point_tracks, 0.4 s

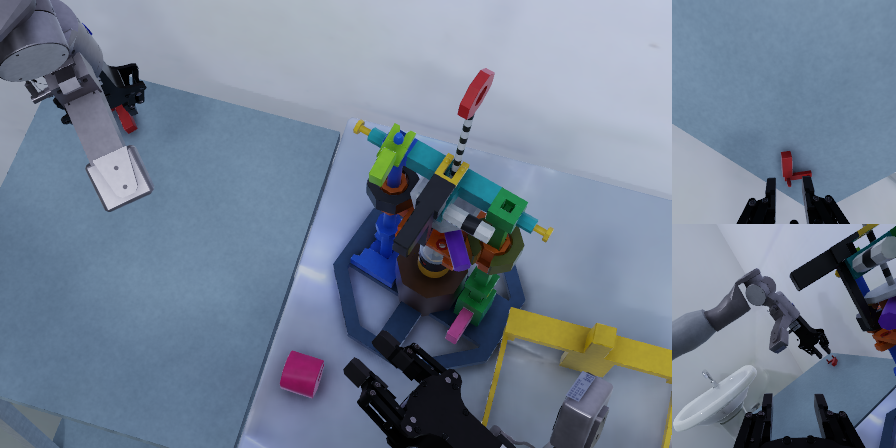R 32 115 899, -72 -68 14, 53 -41 74, 39. L -230 -117 1115, 7 21 98, -91 42 -2, 24. Camera 1031, 0 -41 -91
0: (480.1, 461.4, 0.883)
1: (356.4, 378.5, 0.877)
2: (391.7, 343.1, 0.921)
10: (80.9, 72.3, 0.998)
11: (96.4, 120.8, 1.115)
12: (135.0, 103.0, 1.116)

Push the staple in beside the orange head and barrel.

0: (495.4, 440.6, 0.889)
1: (363.4, 395.0, 0.855)
2: (375.8, 351.4, 0.905)
10: (80.2, 70.7, 0.997)
11: (96.0, 119.0, 1.113)
12: (134.5, 101.1, 1.114)
